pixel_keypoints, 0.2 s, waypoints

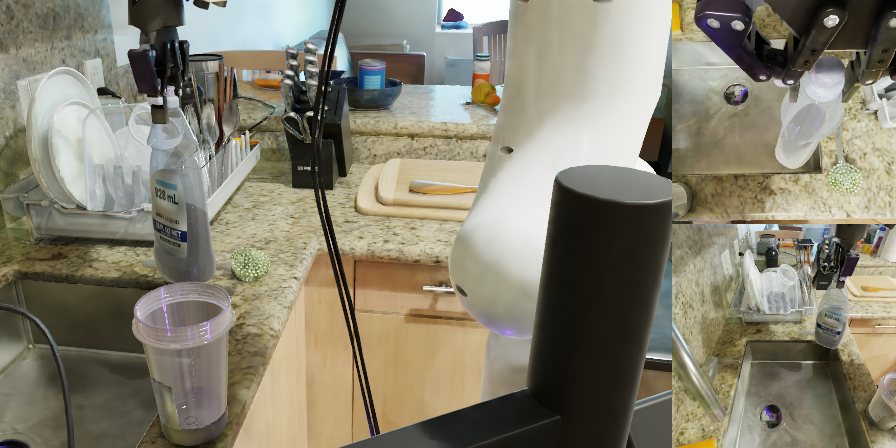R -233 -153 881, 0 93 36, 17 -36 92, 42. Camera 644, 0 -92 -39

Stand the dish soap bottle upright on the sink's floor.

R309233483316371507323366467
